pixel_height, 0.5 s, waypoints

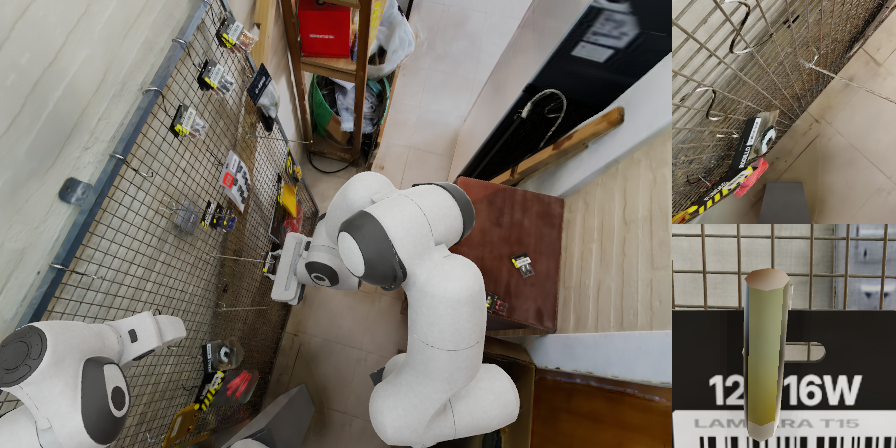R -209 1020 217, -93 32 19, 20 0 98, 40. L -382 718 -20, 0 100 -2, 89 0 45, 78. Camera 1219, -2 95 32, 100 2 0

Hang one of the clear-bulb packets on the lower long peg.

R269265194500497500496
